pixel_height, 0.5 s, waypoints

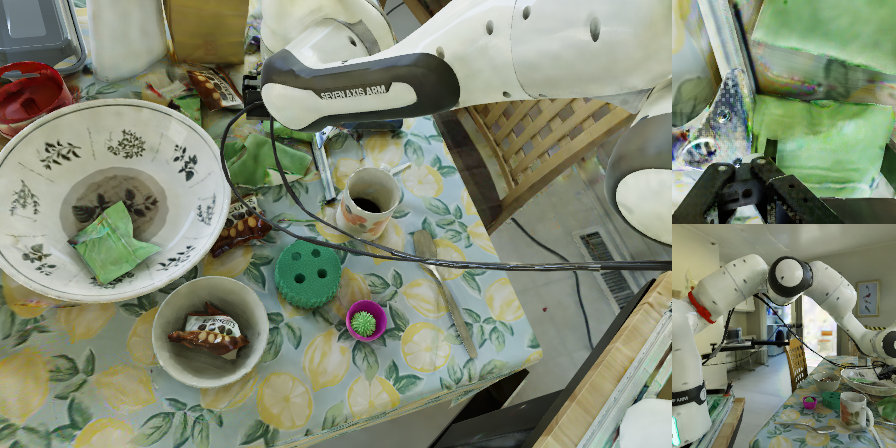R 26 700 564, 0 99 15, -100 0 -3, 67. Camera 720, 15 88 46, 99 -17 0

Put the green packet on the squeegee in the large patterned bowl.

R282106058499497500460
